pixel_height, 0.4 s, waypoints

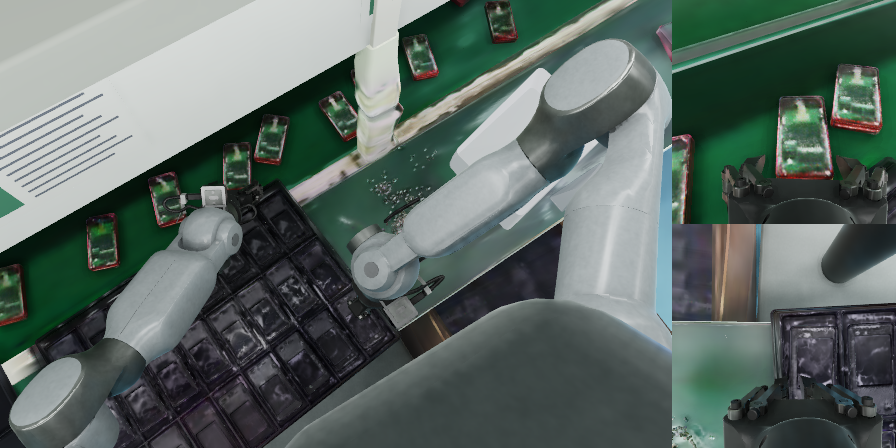R 65 1057 204, 0 100 0, -81 0 -58, 15. L -218 1083 487, -4 71 70, 100 0 5, 82. Camera 1080, 0 94 34, 100 0 0

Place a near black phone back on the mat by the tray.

R369310012500500500499 L236182000500500500499
